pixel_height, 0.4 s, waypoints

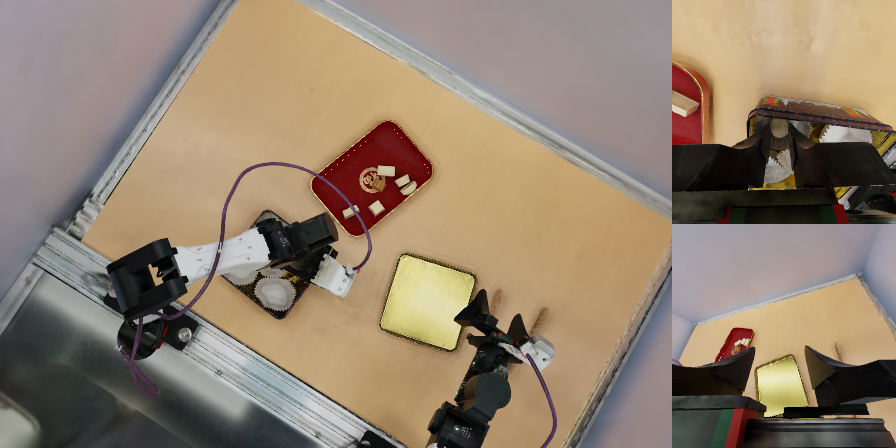R 293 1250 29, 46 20 86, 79 34 -50, 81. L -66 1458 134, 34 93 -16, -46 1 -89, 27. Camera 1485, 0 99 14, 100 0 0

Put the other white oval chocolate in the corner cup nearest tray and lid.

R502308235500500500500 L305261026499500501488
